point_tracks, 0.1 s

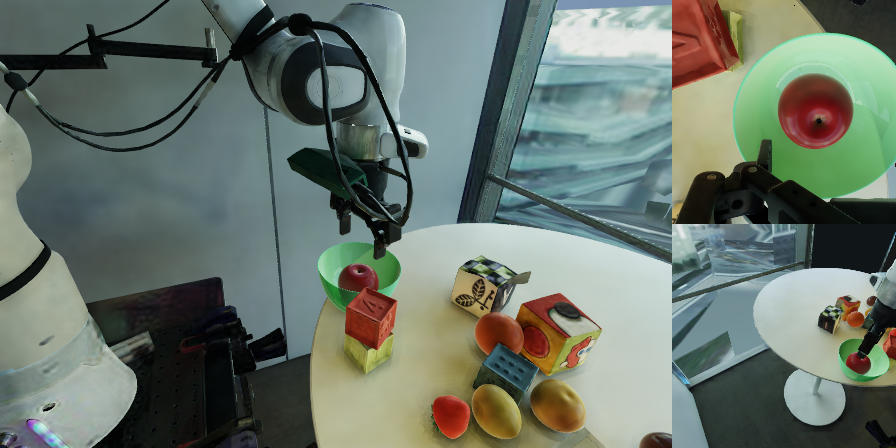R 43 37 560, -1 87 50, -60 -41 69, 87. Camera 429, 2 -87 -48
0: (364.2, 181.6, 0.500)
1: (381.3, 259.8, 0.523)
2: (341.6, 232.1, 0.597)

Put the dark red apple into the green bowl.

0: (365.6, 167.4, 0.486)
1: (383.0, 248.8, 0.507)
2: (341.9, 222.2, 0.581)
